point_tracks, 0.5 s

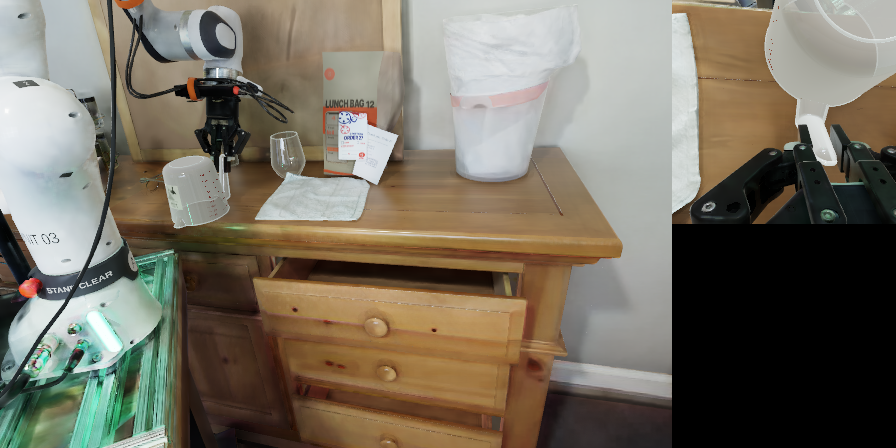R -271 -136 946, -5 99 16, -97 -9 21, 21. Camera 356, -11 -88 -46
0: (222.9, 115.2, 0.927)
1: (230.3, 167.4, 0.941)
2: (214.5, 166.5, 0.950)

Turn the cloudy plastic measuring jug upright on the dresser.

0: (229.0, 105.2, 0.906)
1: (229.6, 158.6, 0.925)
2: (222.6, 157.6, 0.932)
